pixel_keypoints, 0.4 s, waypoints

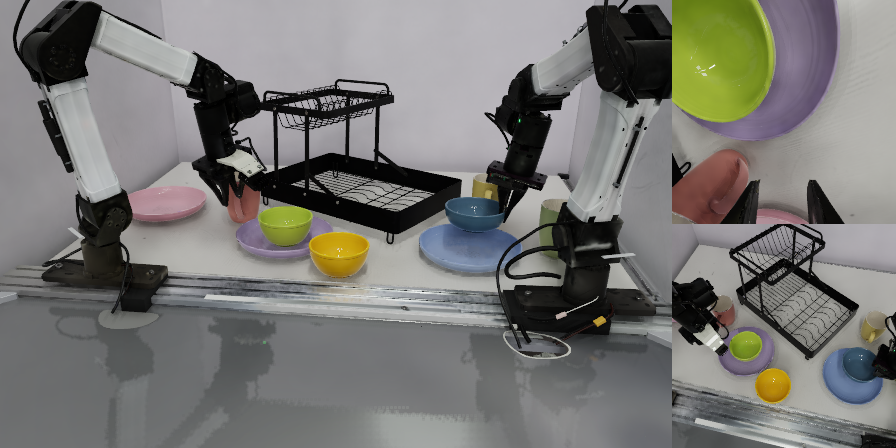R 318 -16 1100, -18 90 40, -89 -32 32, 6. L -209 -56 1162, 12 85 52, -63 47 -62, 35. Camera 498, 0 -92 -38

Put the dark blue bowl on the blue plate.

R684423503668512507658507504 L406380469402475462430462459
